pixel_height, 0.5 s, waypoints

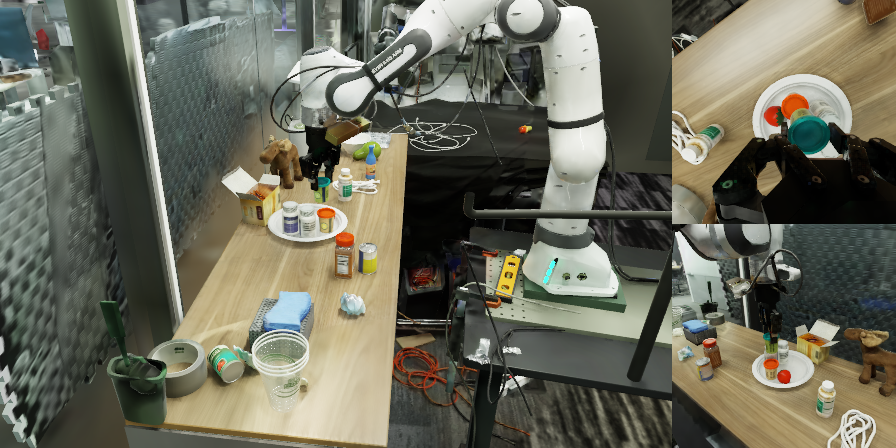R -37 625 1369, 3 100 2, -62 3 -79, 50. Camera 769, 0 48 88, 100 0 0

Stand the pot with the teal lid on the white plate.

R326189125497498504460
